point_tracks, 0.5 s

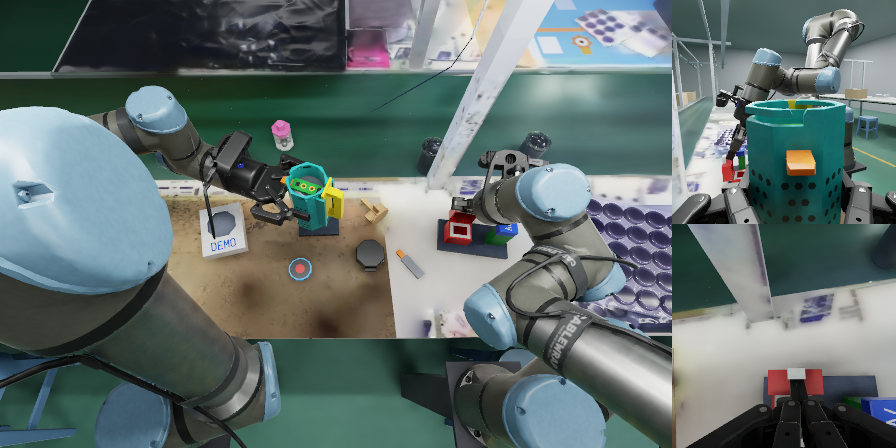R 308 -34 715, 8 1 100, 99 13 -8, 0. L -40 -44 587, 93 33 -16, -37 85 -38, 69. Camera 749, -1 -41 -91
0: (492.5, 205.3, 0.595)
1: (465.8, 208.5, 0.716)
2: (474.8, 209.6, 0.714)
10: (258.0, 181.1, 0.606)
11: (305.2, 220.7, 0.570)
12: (323.8, 181.9, 0.604)

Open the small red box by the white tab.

0: (494.5, 203.2, 0.591)
1: (466.9, 207.2, 0.711)
2: (475.9, 208.4, 0.710)
10: (258.0, 181.1, 0.606)
11: (309.6, 211.6, 0.577)
12: (319.9, 190.2, 0.596)
